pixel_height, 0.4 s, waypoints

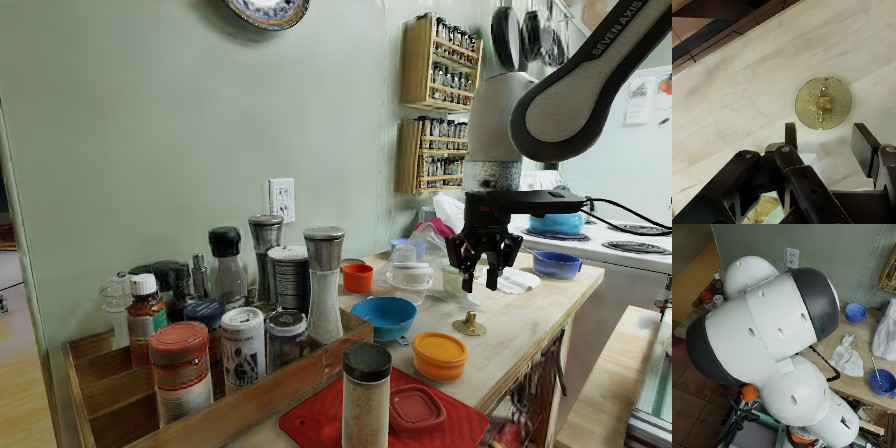R 259 218 549, -1 100 0, -98 -1 -21, 44. Camera 303, 0 19 98, 100 -1 0

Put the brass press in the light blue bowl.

R470315026499501499499
